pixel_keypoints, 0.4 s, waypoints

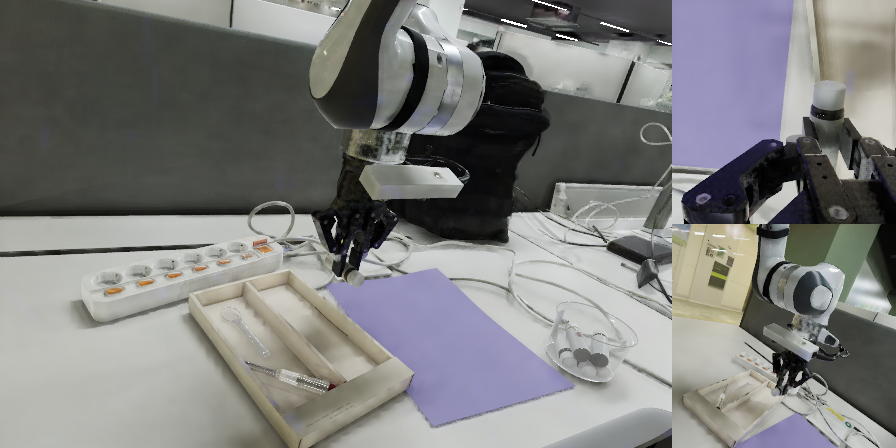R 15 62 618, -18 91 38, -86 4 -52, 23. Camera 382, 17 -91 -37

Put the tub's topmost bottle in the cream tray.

R480459525473569512463573527
